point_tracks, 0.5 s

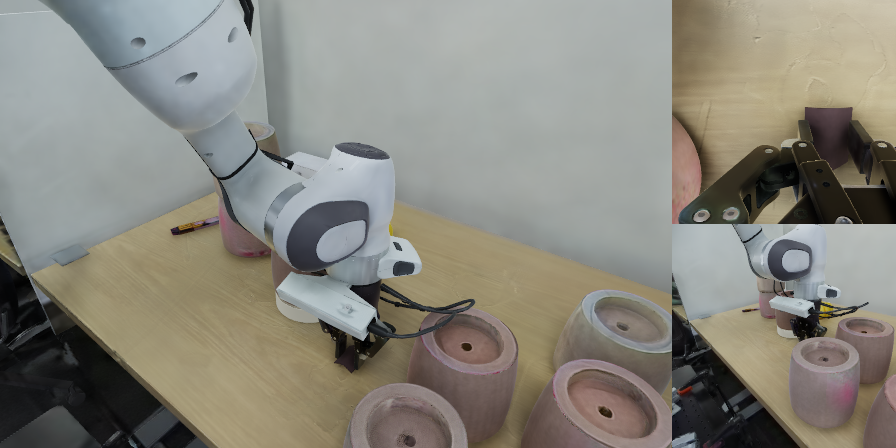R 22 209 696, -4 88 48, -81 -31 50, 31. Camera 556, 0 -85 -52
0: (354.5, 295.3, 0.639)
1: (363.5, 362.7, 0.684)
2: (336.9, 347.9, 0.709)

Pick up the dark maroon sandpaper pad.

0: (354.5, 271.3, 0.614)
1: (355.7, 337.8, 0.668)
2: (345.0, 332.2, 0.678)
